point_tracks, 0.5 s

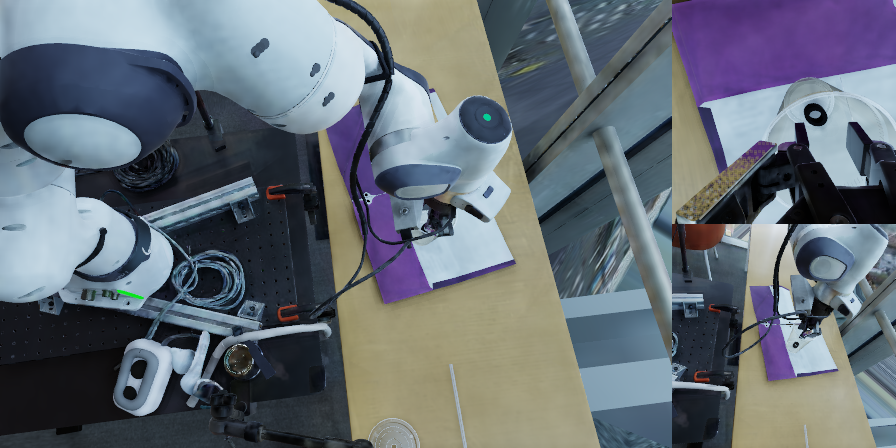R 182 -15 856, -1 32 95, -11 -94 32, 34. Camera 913, 0 -32 -95
0: (443.6, 192.1, 0.742)
1: (431.4, 229.1, 0.847)
2: (426.5, 203.4, 0.865)

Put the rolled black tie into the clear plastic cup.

0: (460.4, 163.3, 0.639)
1: (446.7, 220.6, 0.737)
2: (436.4, 170.1, 0.767)
